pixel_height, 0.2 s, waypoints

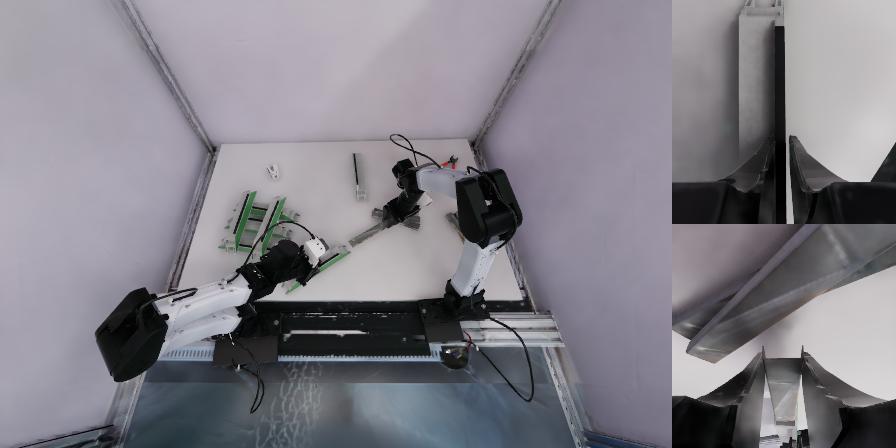R 165 816 469, -11 99 3, 53 8 -85, 26. L -84 797 293, 65 62 44, 56 0 -83, 7. Camera 852, -3 87 49, 100 3 0

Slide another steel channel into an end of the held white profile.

R386223036499500501474 L317267055500500500493
